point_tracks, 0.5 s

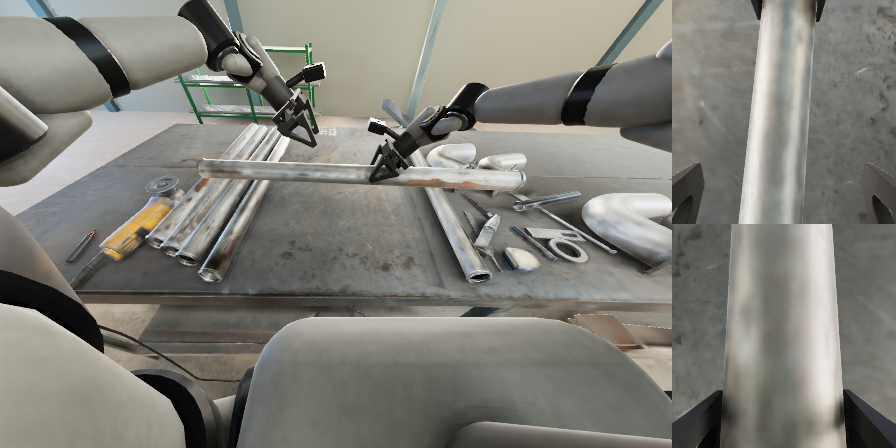R 105 -145 543, -66 52 54, 8 -66 75, 56. L -57 -222 471, 62 54 57, 0 72 -69, 78. Base. Camera 462, 2 -70 -72
0: (408.4, 142.3, 0.478)
1: (373.3, 180.3, 0.515)
2: (371.7, 168.0, 0.572)
10: (274.9, 90.2, 0.403)
11: (311.4, 144.0, 0.437)
12: (314.7, 128.4, 0.505)
base: (0.000, 0.000, 0.000)

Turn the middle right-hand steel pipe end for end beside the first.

0: (407.4, 129.8, 0.460)
1: (369.2, 165.0, 0.512)
2: (368.5, 159.1, 0.537)
10: (274.8, 90.2, 0.403)
11: (311.4, 144.1, 0.437)
12: (314.8, 128.3, 0.505)
